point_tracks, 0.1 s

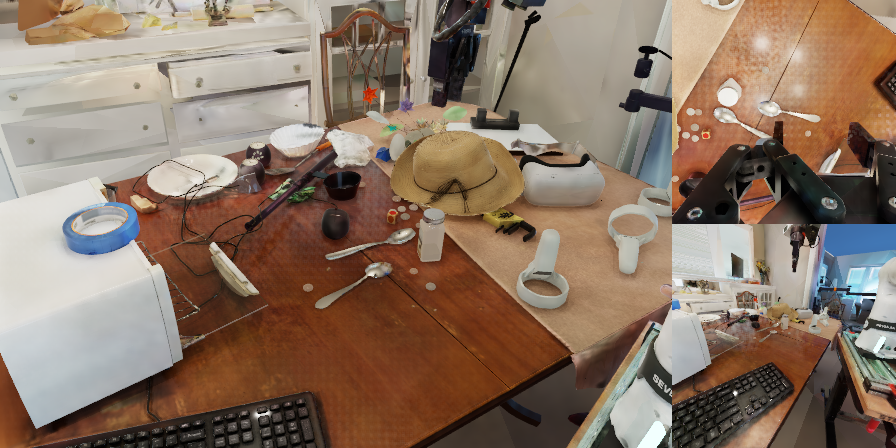R 172 -195 863, -10 90 43, -53 32 -79, 60. Camera 694, 0 -83 -55
0: (461.5, 16.8, 0.812)
1: (456.0, 95.0, 0.895)
2: (436.7, 102.3, 0.832)

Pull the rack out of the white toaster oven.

0: (439.1, 30.3, 0.820)
1: (429.7, 106.7, 0.899)
2: (417.2, 113.8, 0.845)
